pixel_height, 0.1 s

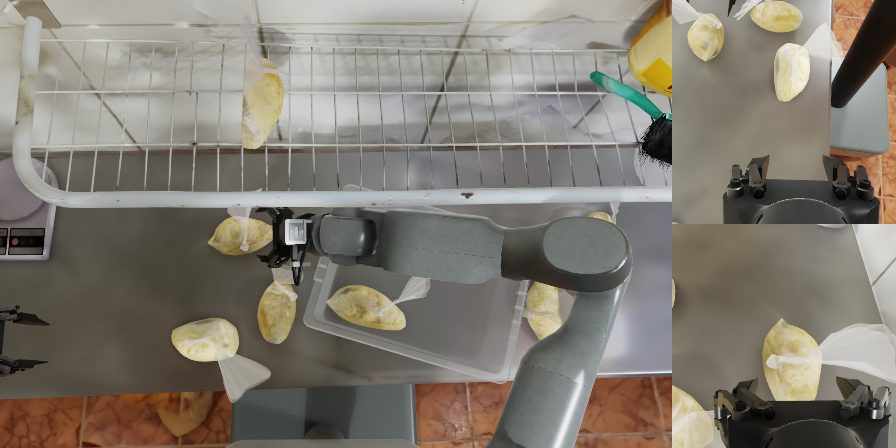R -143 1090 301, -59 78 20, -3 -27 96, 89. L -478 945 69, 41 91 -1, 12 -6 -99, 63. Camera 1158, 2 96 28, 100 -2 0

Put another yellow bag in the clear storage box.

R246236036500499499500 L042343213500500500501
